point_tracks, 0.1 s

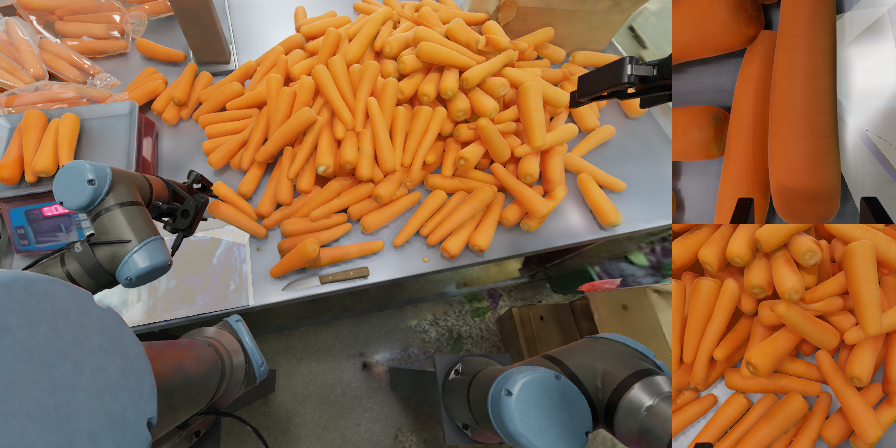R 355 -161 419, 1 -9 100, 100 1 -1, 87. L -304 -41 755, 20 6 98, -44 90 3, 54. Camera 747, 1 -40 -92
0: (713.9, 63.3, 0.300)
1: (565.7, 100.8, 0.420)
2: (647.8, 101.1, 0.419)
10: (171.9, 199.9, 0.638)
11: (200.8, 220.8, 0.757)
12: (214.3, 192.6, 0.754)

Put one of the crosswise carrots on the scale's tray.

0: (713.9, 63.3, 0.300)
1: (565.7, 100.8, 0.420)
2: (647.9, 101.1, 0.419)
10: (177.0, 202.1, 0.653)
11: (205.0, 221.8, 0.772)
12: (217.9, 194.4, 0.769)
